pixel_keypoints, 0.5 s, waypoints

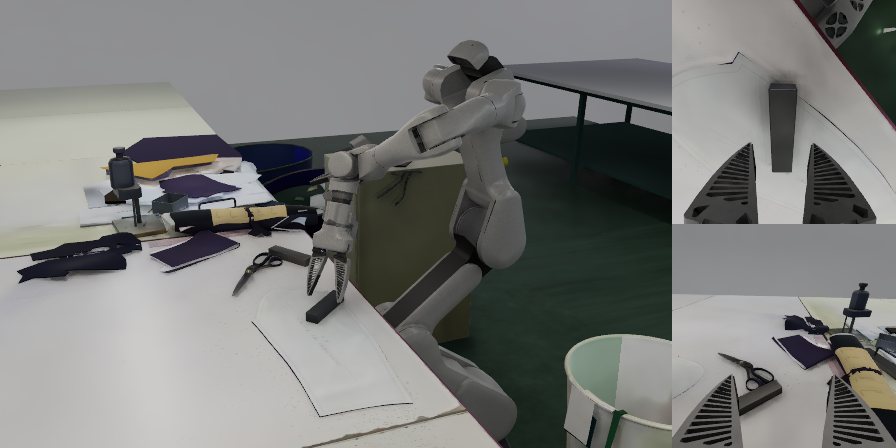R -51 -109 2157, -88 45 -15, -33 -34 88, 119. L -29 180 1778, -17 98 0, 89 16 -43, 76. Camera 833, 0 -94 -34

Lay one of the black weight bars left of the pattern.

R517423500491457502477440498 L497549505504621506474611504
